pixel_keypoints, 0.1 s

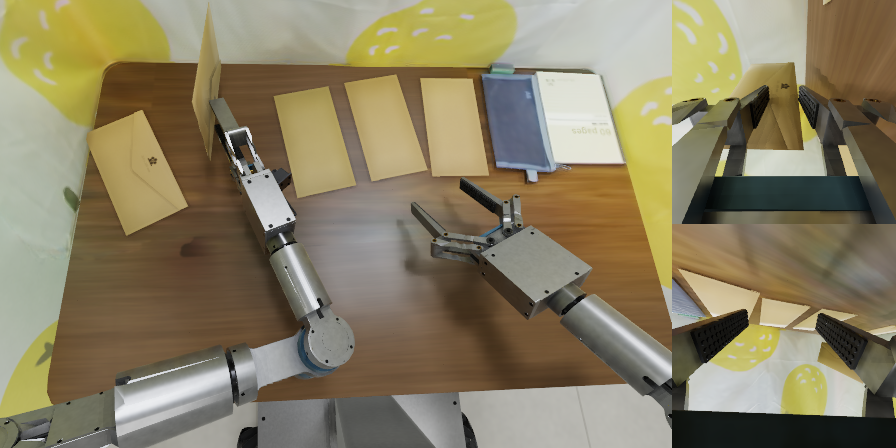R 161 -46 504, -42 -59 69, -88 44 -17, 84. L -173 -158 479, -47 -83 31, -20 44 88, 40. Camera 529, 6 -26 -96

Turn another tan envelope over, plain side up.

R658527500628436501572478499 L418439499387365492388324508
